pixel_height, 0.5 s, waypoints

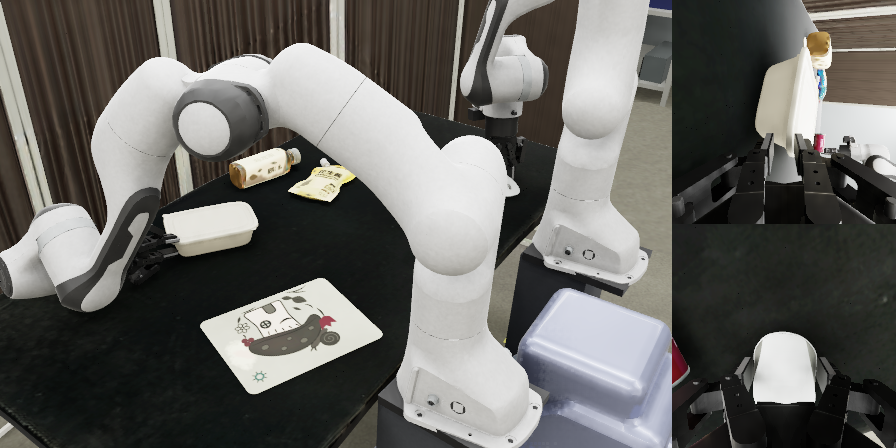R 387 757 1433, 3 99 -13, 94 2 34, 57. L -333 735 1105, 61 31 73, 19 -95 25, 20. Camera 781, 0 53 85, 100 0 0

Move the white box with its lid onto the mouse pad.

R498177024500499499499 L169246045500501499480
